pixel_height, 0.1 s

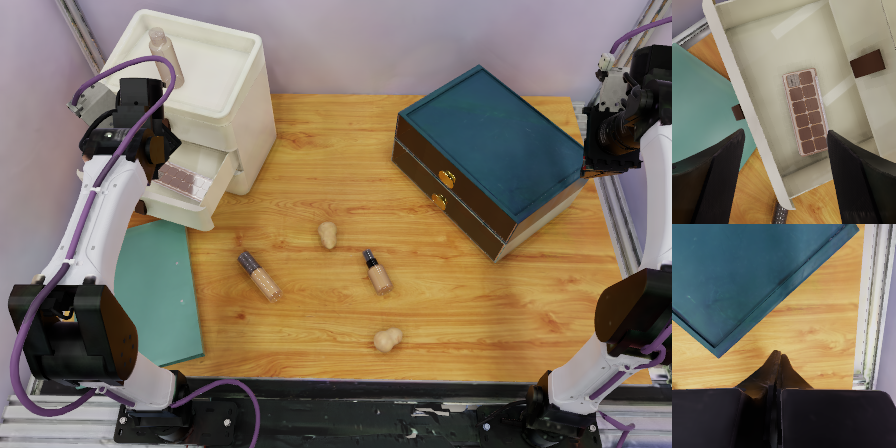R 408 693 511, 4 88 48, 100 0 -8, 0. L -337 722 555, -50 65 57, 62 -18 76, 64. Camera 960, 0 86 51, 100 0 0

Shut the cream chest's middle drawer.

R586169267500500500500 L134163244506530507499
